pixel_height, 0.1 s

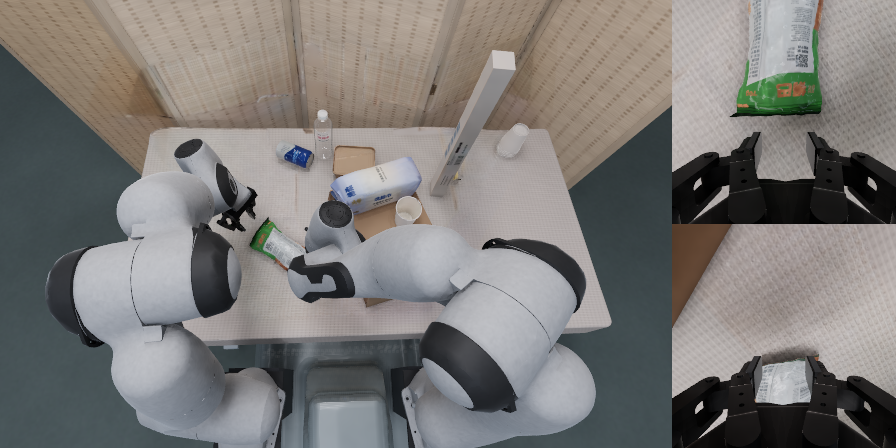R -71 975 307, -20 98 0, -53 -11 -84, 40. L -280 978 435, 17 98 -11, -55 0 -84, 40. Camera 1062, -1 92 40, 100 1 0

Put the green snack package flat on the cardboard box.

R314261084500500500501 L246221080500500500499
